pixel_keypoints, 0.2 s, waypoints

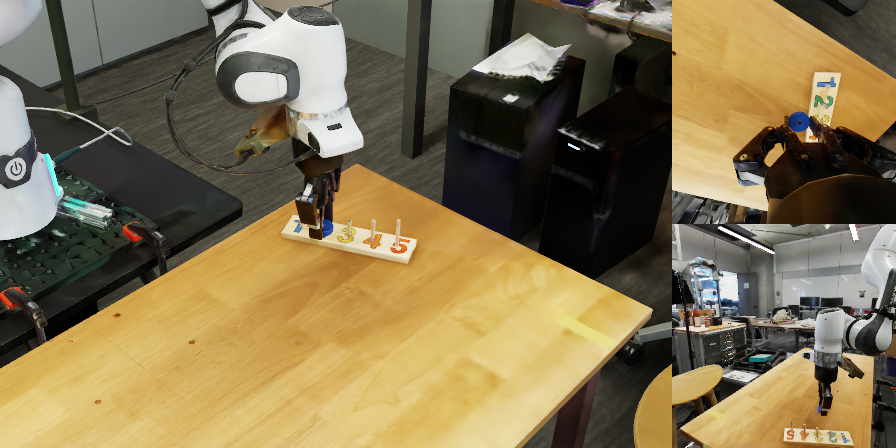R -23 0 1414, 2 82 58, 32 -55 77, 38. Camera 898, 0 -81 -58

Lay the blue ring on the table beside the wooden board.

R477430476473540483482516474
